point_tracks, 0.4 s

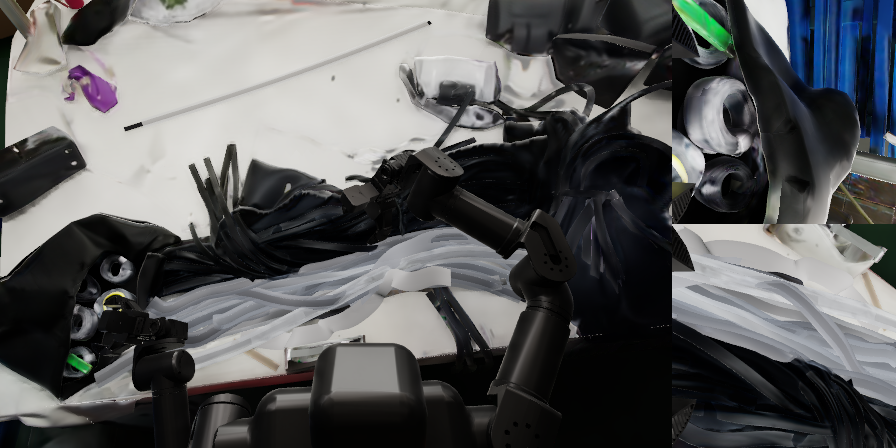R 51 16 1082, -36 60 72, -57 -75 34, 94. L -616 259 1099, -92 3 38, 12 -93 35, 94. Camera 1207, 1 -42 -91
0: (376.1, 200.4, 0.996)
1: (369.4, 247.6, 1.063)
2: (343.2, 213.6, 1.102)
10: (132.0, 327.3, 1.053)
11: (104.5, 302.4, 1.119)
12: (90.6, 347.0, 1.079)

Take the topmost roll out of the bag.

0: (376.2, 200.4, 0.996)
1: (369.4, 247.7, 1.063)
2: (343.3, 213.7, 1.102)
10: (131.1, 324.5, 1.055)
11: (103.2, 300.4, 1.121)
12: (90.0, 345.1, 1.081)
